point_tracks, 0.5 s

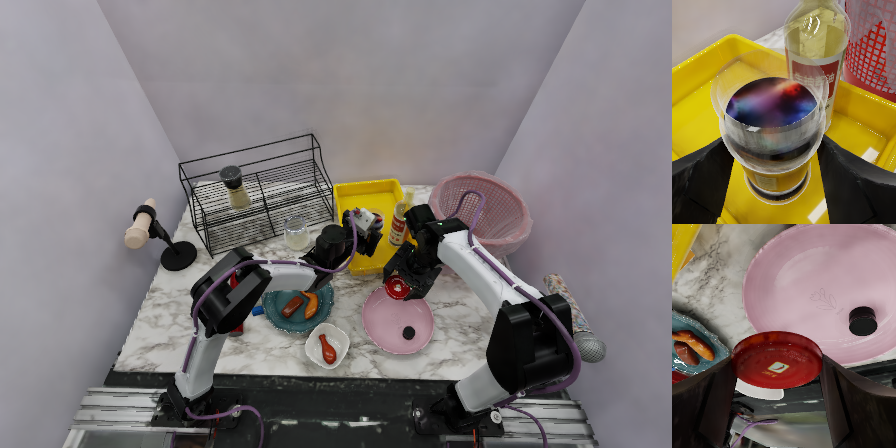R 162 165 798, -14 51 85, 76 60 -23, 66. L 103 13 894, 67 -55 50, 74 57 -37, 65. Camera 846, 0 -63 -78
0: (414.4, 269.3, 0.696)
1: (384.7, 276.1, 0.808)
2: (411.3, 297.5, 0.788)
10: (344.1, 252.9, 0.835)
11: (382.3, 236.8, 0.879)
12: (359.9, 220.4, 0.910)

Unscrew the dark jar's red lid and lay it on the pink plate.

0: (418.6, 281.8, 0.744)
1: (403.6, 296.3, 0.849)
2: (414.3, 309.3, 0.826)
10: (347.6, 258.3, 0.880)
11: (379.1, 242.8, 0.937)
12: (368.2, 234.8, 0.957)
